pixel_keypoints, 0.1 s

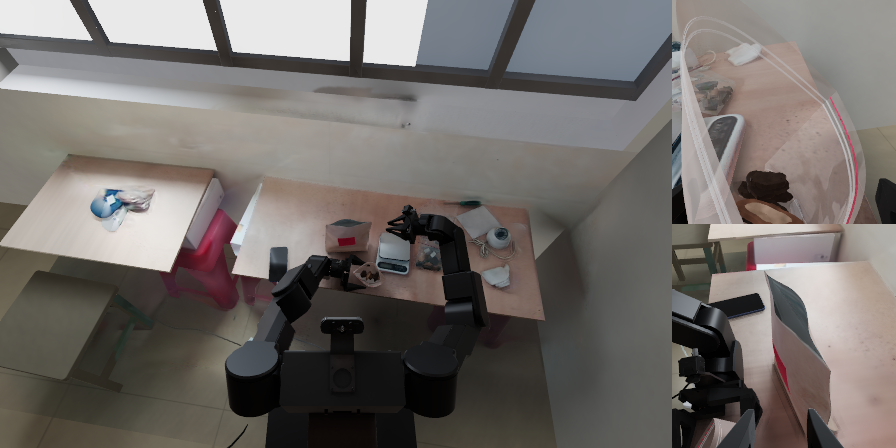R 190 10 1285, -87 -1 49, 31 -79 53, 25. L 115 205 1440, 98 18 -7, -19 89 -41, 89. Camera 1367, -1 -55 -84

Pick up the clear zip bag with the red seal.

R587505500552514498555495502 L498569502527589508530565496
